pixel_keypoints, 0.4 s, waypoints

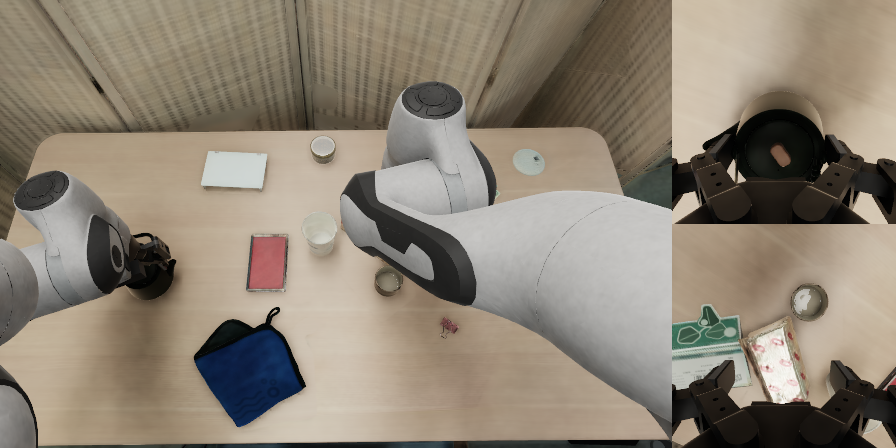R 110 -3 792, 0 43 90, -84 49 -23, 85. L -387 96 865, 0 43 90, -92 34 -17, 79. Camera 878, 0 -43 -90

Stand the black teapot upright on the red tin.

R569449500582478499538518501 L260514414273574421310534430
